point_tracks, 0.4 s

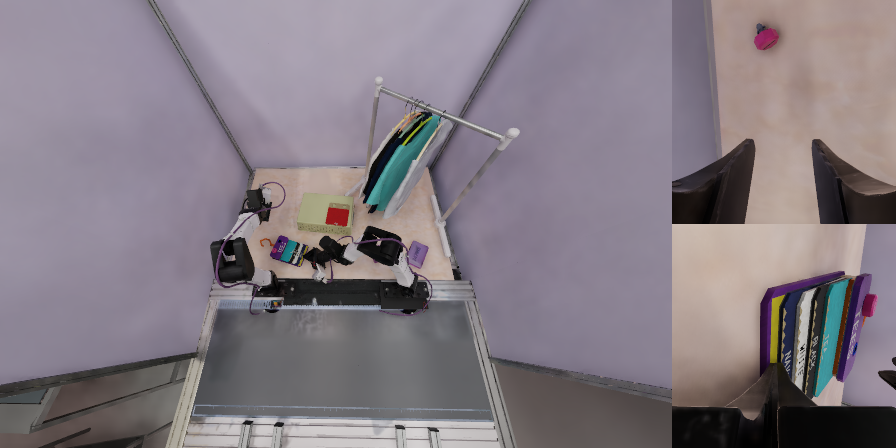R -153 168 988, -86 38 33, -49 -49 -72, 0. L -391 -45 1010, -30 -17 94, 92 19 33, 41. Camera 962, -3 -47 -88
0: (325.8, 249.3, 0.948)
1: (306.8, 258.2, 0.995)
2: (304.4, 256.7, 0.981)
10: (258.2, 218.6, 0.897)
11: (266.1, 216.4, 1.020)
12: (253.6, 214.0, 1.000)

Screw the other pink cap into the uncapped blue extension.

0: (325.9, 249.5, 0.948)
1: (307.3, 258.4, 0.997)
2: (304.8, 256.9, 0.983)
10: (261.7, 216.7, 0.979)
11: (263.0, 207.7, 1.086)
12: (252.6, 213.3, 1.068)
